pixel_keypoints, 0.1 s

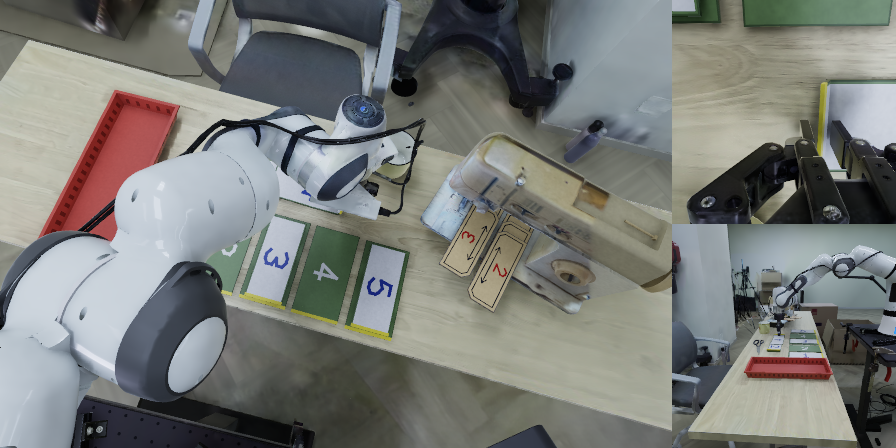R 22 -63 967, -6 34 94, -96 -27 3, 22. Camera 910, 6 -33 -94

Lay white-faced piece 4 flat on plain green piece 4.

R513426502513462503505458502
